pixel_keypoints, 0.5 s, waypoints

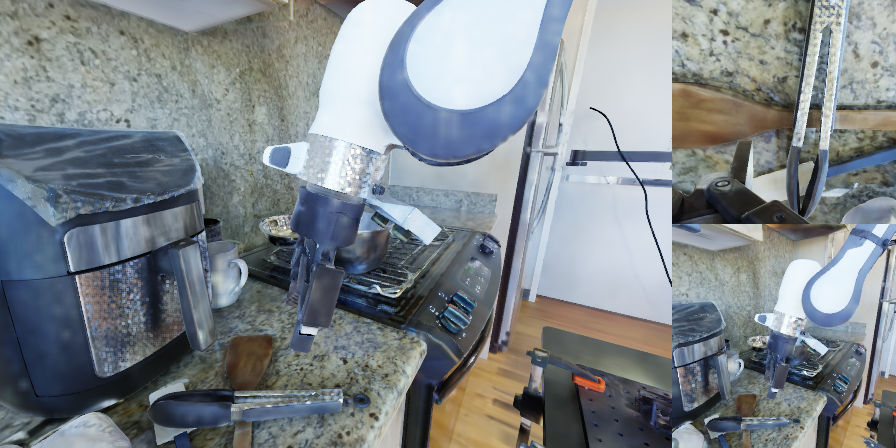R -47 122 357, -28 94 19, 20 25 -95, 88. Camera 334, 1 -97 -25

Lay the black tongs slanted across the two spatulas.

R486511499456616505463698493
